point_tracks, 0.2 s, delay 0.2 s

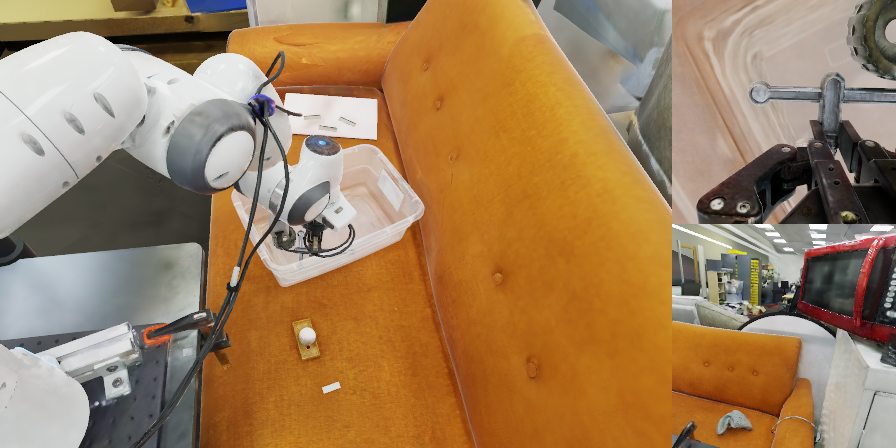R -55 62 1151, -9 62 78, -4 -79 62, 17. Camera 984, 0 -61 -79
0: (316.1, 218.4, 1.057)
1: (313.4, 255.3, 1.140)
2: (313.3, 243.1, 1.162)

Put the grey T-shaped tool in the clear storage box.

0: (316.6, 218.9, 1.058)
1: (313.7, 252.4, 1.147)
2: (313.7, 245.7, 1.159)
